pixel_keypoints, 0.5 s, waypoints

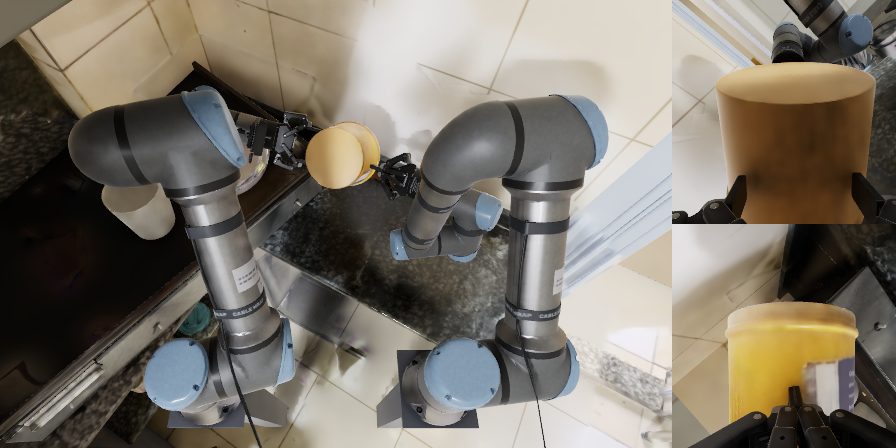R 102 -147 1013, -78 -40 48, -26 90 34, 0. L -50 -204 1047, 97 24 10, -26 90 34, 88. Camera 1134, -1 -49 -87

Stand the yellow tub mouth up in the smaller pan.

R574434501534403494532414496 L434364501474407497481354492
